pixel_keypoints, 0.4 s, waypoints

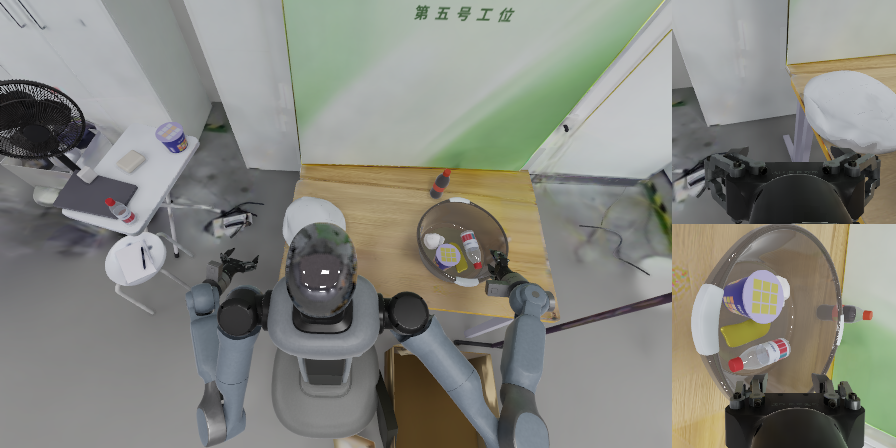R 573 126 1160, 10 -31 94, -3 -95 -31, 57. L -357 111 1255, 24 -43 87, 96 25 -14, 103. Camera 1310, 2 -47 -88

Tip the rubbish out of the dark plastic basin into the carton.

R665599511659595503653570520
